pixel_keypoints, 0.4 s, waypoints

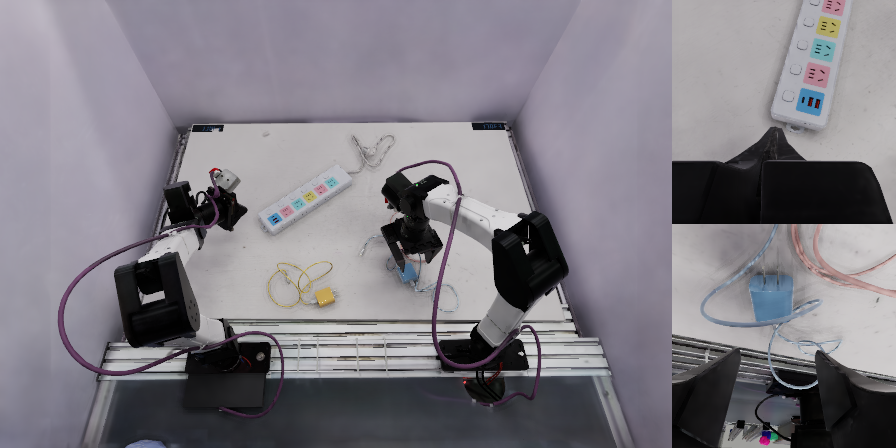R 197 95 941, 3 52 85, 94 -30 14, 66. L -250 -41 996, 55 -40 73, 80 49 -34, 0. Camera 946, -2 -51 -86

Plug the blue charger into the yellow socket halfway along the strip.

R581536541559576537588561537
